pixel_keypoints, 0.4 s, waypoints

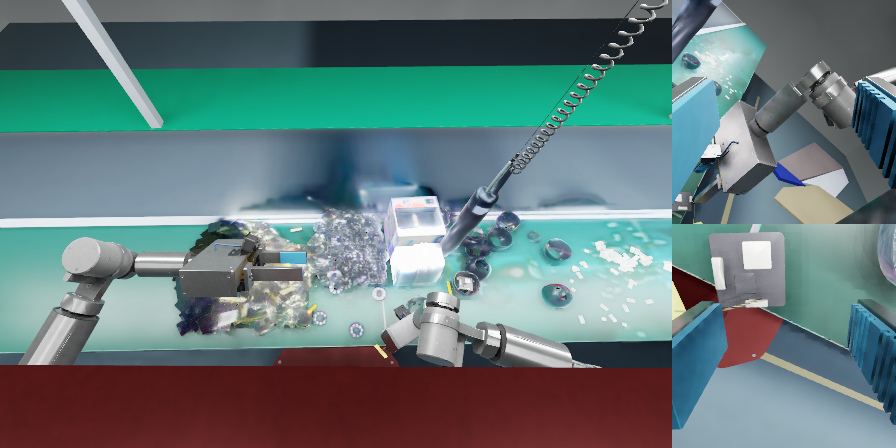R 172 277 726, 0 50 87, 88 -42 24, 55. L -66 70 500, 100 0 0, 0 27 -96, 58. Base. Head 0 60. Camera 834, 0 -50 -87

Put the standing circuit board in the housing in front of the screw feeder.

R580651500555677499581653501 L392560500459577494464547504 B504519500 E500499
